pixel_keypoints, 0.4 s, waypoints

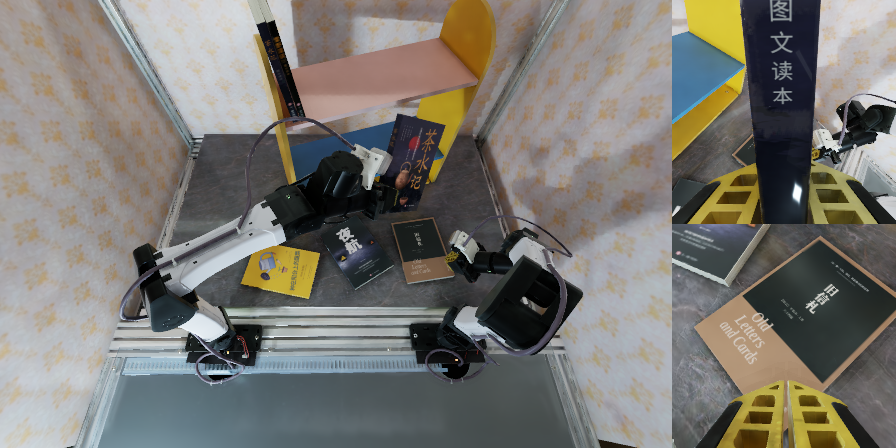R 331 106 843, -55 5 83, 55 -73 41, 0. L 117 -71 634, 79 -19 58, 60 42 -68, 15. Camera 854, 0 -48 -87

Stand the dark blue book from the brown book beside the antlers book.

R653558500611558500614550500 L493447408535404419526399397
